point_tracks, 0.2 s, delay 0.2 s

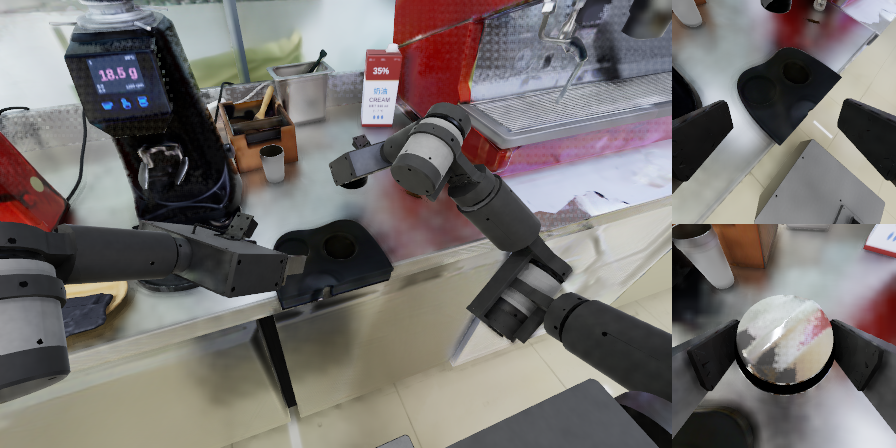R 35 -113 686, -35 4 94, 88 -34 34, 70. L -95 48 478, 44 9 89, 87 21 -45, 86. Base. Head -20 44. Camera 468, 0 -72 -69
0: (378.8, 158.2, 0.573)
1: (333.8, 177.4, 0.670)
2: (369.7, 165.4, 0.701)
10: (208.5, 255.5, 0.371)
11: (301.4, 265.4, 0.454)
12: (246.0, 247.4, 0.502)
base: (0.000, 0.000, 0.000)
head: (-0.344, 0.767)

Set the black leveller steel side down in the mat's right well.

0: (380.4, 156.2, 0.567)
1: (337.6, 174.8, 0.667)
2: (368.3, 164.6, 0.693)
10: (208.5, 255.4, 0.371)
11: (301.4, 265.3, 0.455)
12: (246.0, 247.4, 0.502)
head: (-0.342, 0.765)
